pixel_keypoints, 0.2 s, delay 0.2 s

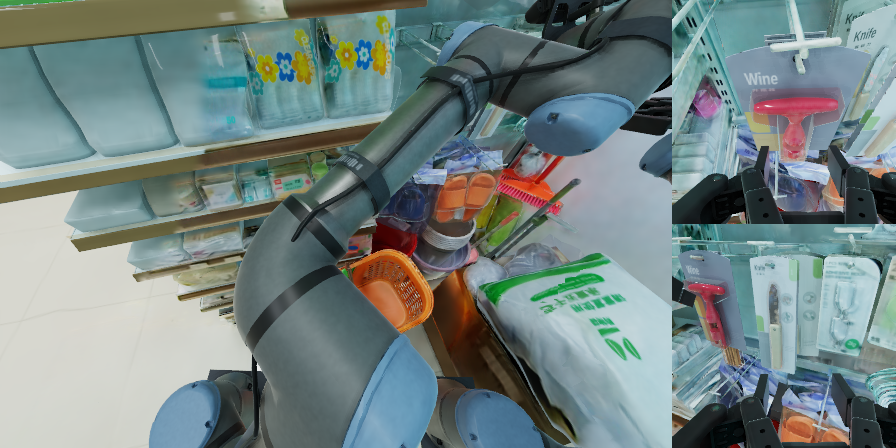R 577 -238 479, -51 -46 73, 84 -46 30, 53. L 321 -284 499, -12 -26 96, 99 -13 9, 50. Camera 1602, -1 -56 -83

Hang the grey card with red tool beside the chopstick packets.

done
